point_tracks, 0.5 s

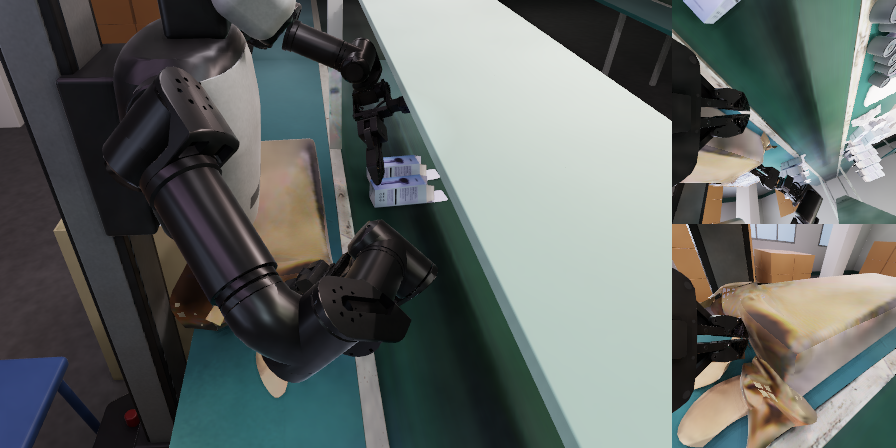R -109 154 1055, -60 27 76, 63 74 23, 0. L 105 -111 1300, 6 96 -27, -44 -22 -87, 3. Camera 818, 0 -81 -58
0: (316.3, 287.6, 0.965)
1: (280.5, 294.4, 1.053)
2: (286.9, 301.2, 1.058)
10: (373.1, 137.9, 1.333)
11: (375.2, 179.3, 1.291)
12: (378.4, 182.0, 1.310)

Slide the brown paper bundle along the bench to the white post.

0: (314.2, 273.2, 0.975)
1: (278.2, 277.0, 1.064)
2: (285.0, 284.3, 1.071)
10: (373.1, 137.8, 1.333)
11: (375.1, 179.3, 1.290)
12: (378.4, 181.9, 1.311)
